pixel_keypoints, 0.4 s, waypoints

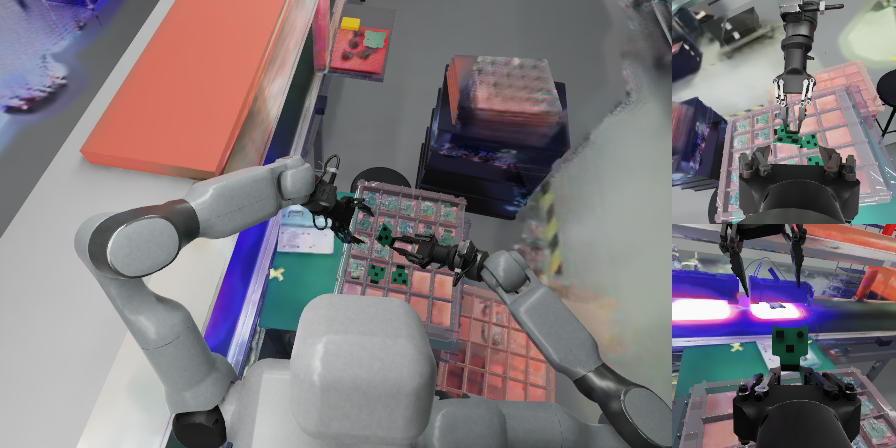R 163 54 1109, -74 -17 65, 44 -85 28, 28. L 82 13 1030, 64 35 68, -32 93 -18, 74. Camera 1244, 2 -49 -87

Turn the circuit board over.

R598541492555532487557522478 L505483505528535505539484505
